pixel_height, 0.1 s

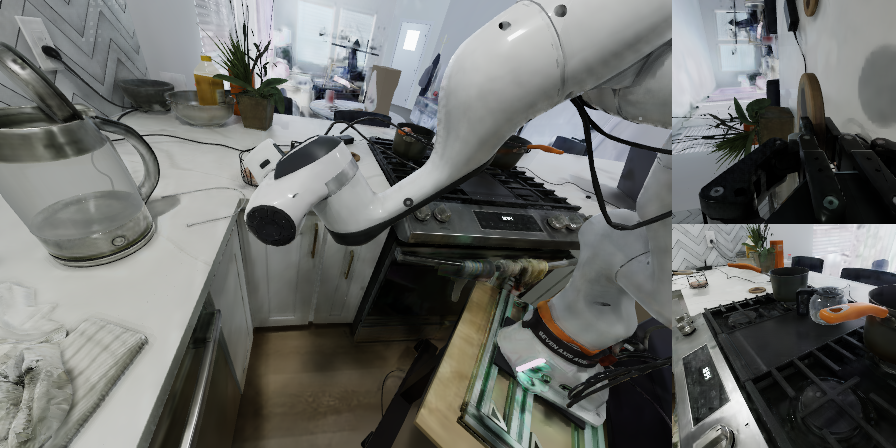R -62 258 568, -1 16 99, -2 99 -16, 10. Camera 382, 9 62 78, 99 -15 0

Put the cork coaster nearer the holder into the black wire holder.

R284154131487506498490
